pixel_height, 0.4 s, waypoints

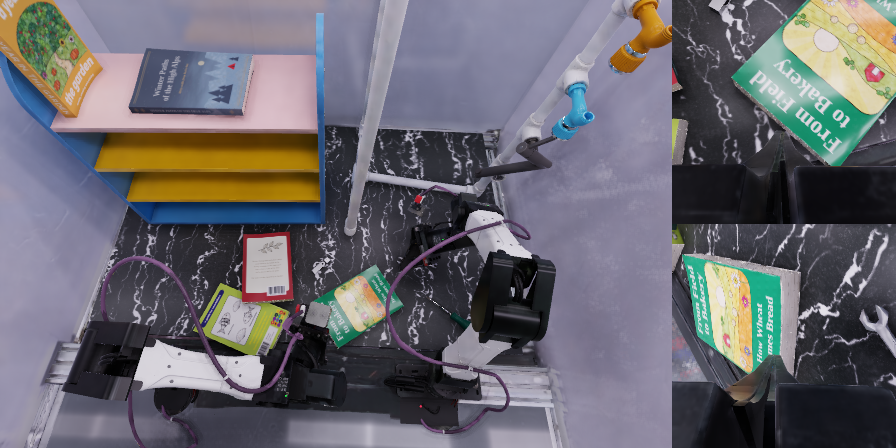R 189 829 289, -78 63 1, 59 71 39, 0. L -19 819 130, 29 52 80, 95 -8 -29, 0. Camera 903, 2 90 44, 100 -2 0

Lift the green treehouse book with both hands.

R402269069496501501500 L315327073504500508500
